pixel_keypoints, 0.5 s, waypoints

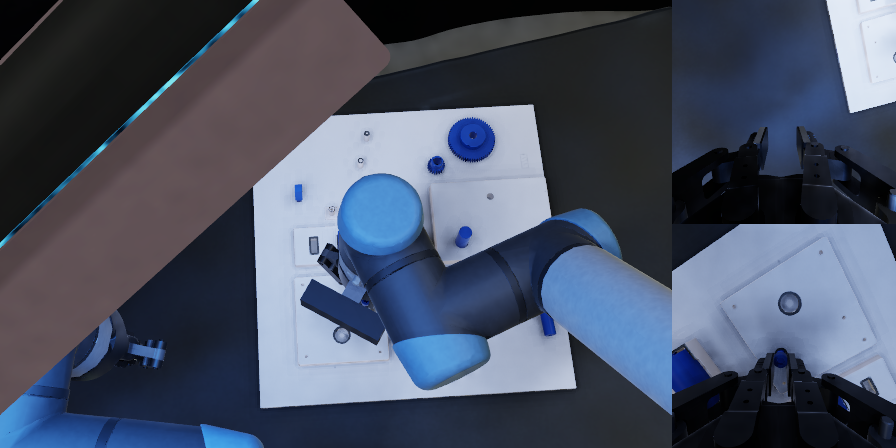R 39 85 1044, 0 33 94, -88 -45 16, 12. L -220 127 867, 2 23 97, 98 18 -6, 27. Camera 1058, 0 -33 -94

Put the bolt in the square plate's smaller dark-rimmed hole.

R536560495550616494516589496 L247669500307695500258680500
